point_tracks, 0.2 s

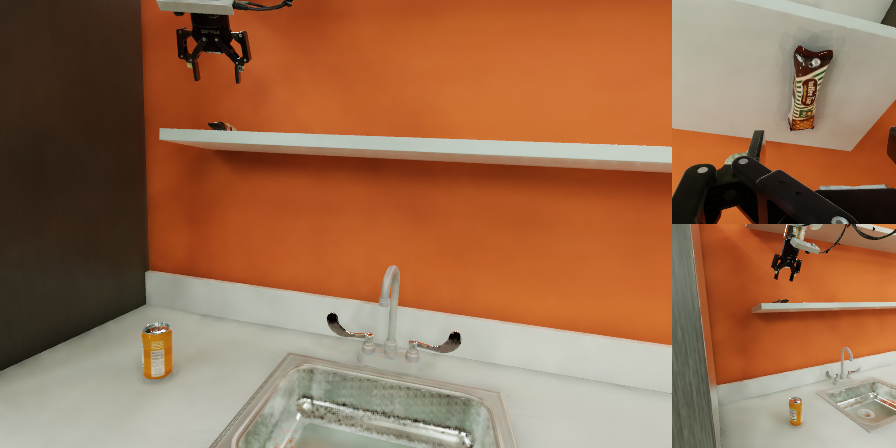R -261 -315 842, -4 82 57, -100 -6 0, 87. Camera 453, 5 -99 -16
0: (210.6, 21.5, 0.773)
1: (242.4, 83.6, 0.842)
2: (194.5, 80.9, 0.842)

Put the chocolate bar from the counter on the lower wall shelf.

0: (211.0, 19.9, 0.771)
1: (243.3, 82.2, 0.838)
2: (195.2, 80.0, 0.839)
